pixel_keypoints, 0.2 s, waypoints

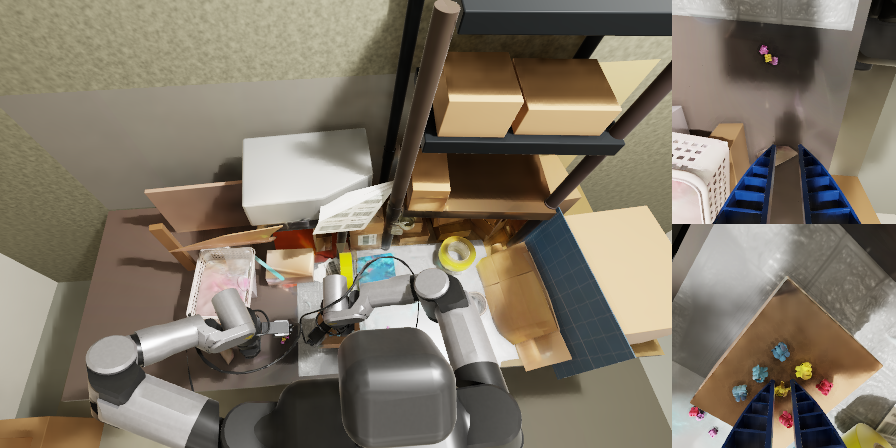R 9 336 1206, 1 49 87, -68 -64 37, 13. L -239 352 1100, 1 49 87, 18 86 -48, 19. Camera 1300, -1 -49 -87

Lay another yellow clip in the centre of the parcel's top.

R503637500507659498498644501 L412661500422682502421667498
